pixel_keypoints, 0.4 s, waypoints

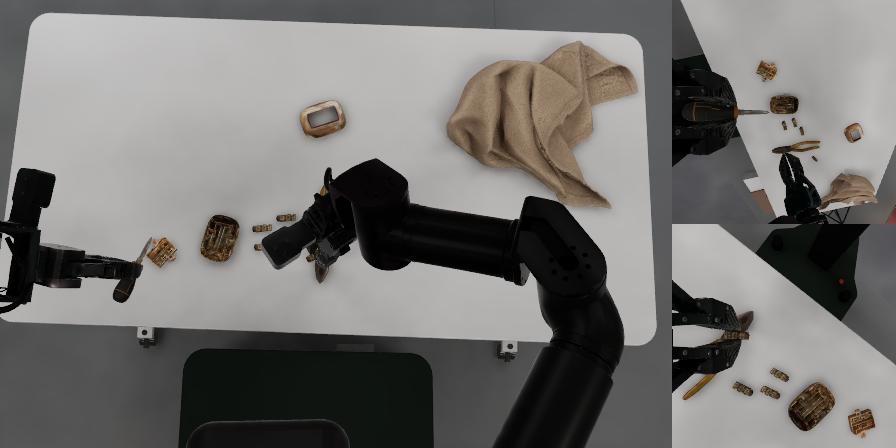R -35 51 1258, -20 35 92, -57 -80 18, 11. L -317 69 1108, 53 8 84, 83 12 -54, 18. Camera 1291, 0 -20 -98

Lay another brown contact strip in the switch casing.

R481514495467551497465535495 L234563498302568505293564495
